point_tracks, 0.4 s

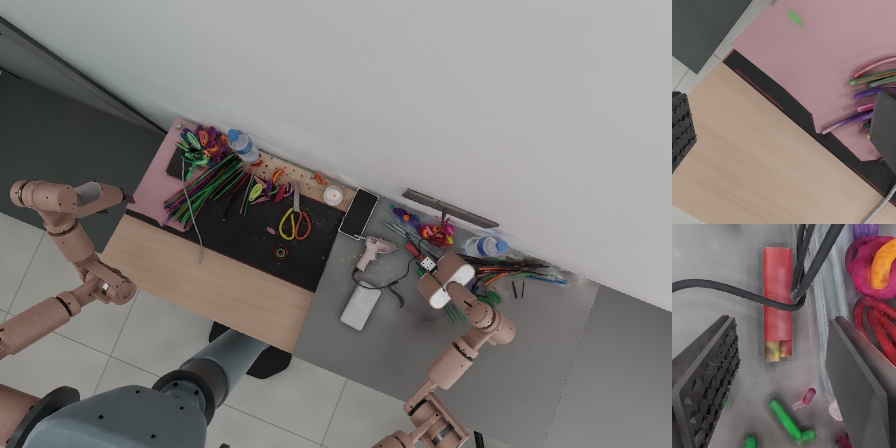R 282 115 1174, -17 -30 94, 68 -73 -11, 39. L -664 -58 1129, 2 2 100, 93 -36 -2, 82. Camera 1249, 0 -7 -100
0: (442.0, 277.0, 1.061)
1: (418.7, 267.1, 1.177)
2: (432.0, 253.6, 1.170)
10: (90.1, 201.5, 1.009)
11: (132.7, 198.7, 1.128)
12: (101.7, 210.8, 1.130)

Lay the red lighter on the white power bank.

0: (437.3, 272.5, 1.102)
1: (415.0, 263.4, 1.217)
2: (427.5, 250.4, 1.211)
10: (90.1, 201.6, 1.009)
11: (132.6, 198.7, 1.128)
12: (101.7, 210.8, 1.130)
